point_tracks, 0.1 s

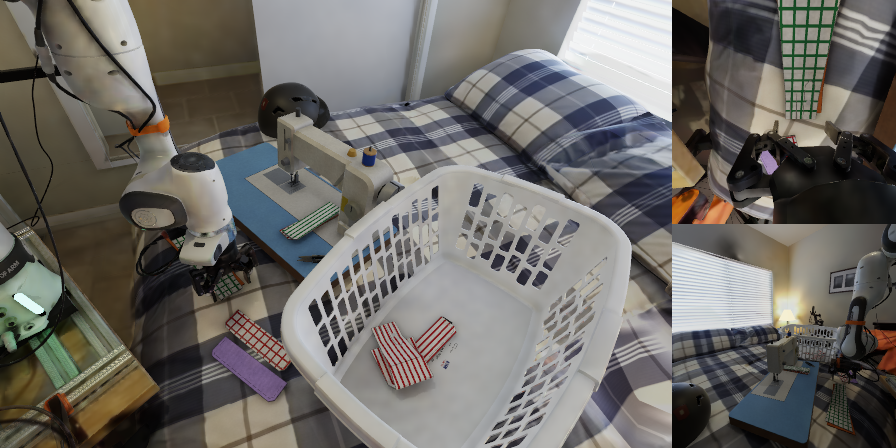R -245 154 829, 1 76 65, 78 -41 48, 78. Camera 732, 2 -71 -70
0: (220.3, 253.5, 0.751)
1: (211.6, 300.5, 0.805)
2: (250.1, 279.6, 0.852)

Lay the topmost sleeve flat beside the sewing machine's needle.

0: (221.1, 256.1, 0.755)
1: (213.6, 302.0, 0.811)
2: (250.0, 281.9, 0.855)
